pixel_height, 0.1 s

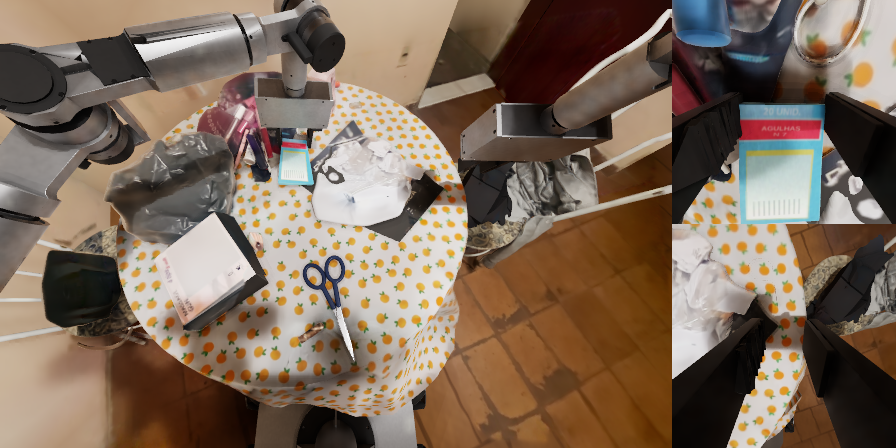R 270 358 287, 0 94 34, 100 0 -2, 32. L -104 442 427, -17 97 17, 98 15 13, 62. Base. Head 0 66. Camera 472, 0 91 41, 100 0 0

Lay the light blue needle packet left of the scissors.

R475164114500500500499 L295141029500501500496 B500500500 E500500
